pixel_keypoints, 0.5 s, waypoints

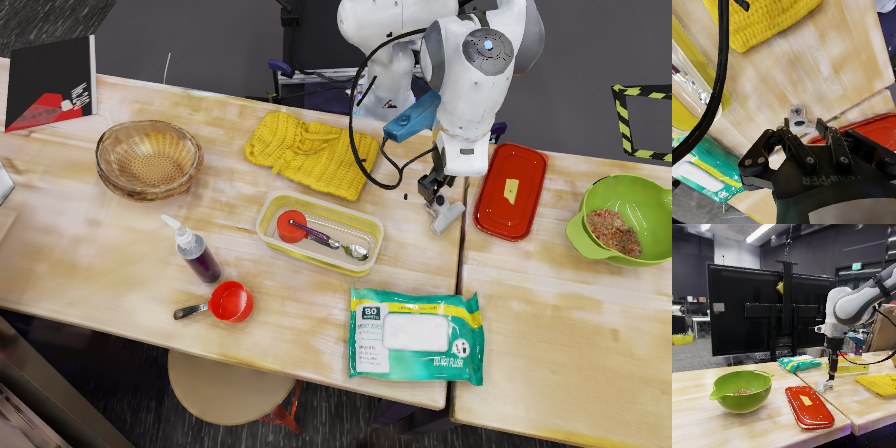R 205 -68 891, 1 47 88, 73 -60 31, 53. Camera 821, 0 -46 -89

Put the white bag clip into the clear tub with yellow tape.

R612414538586482534611447535
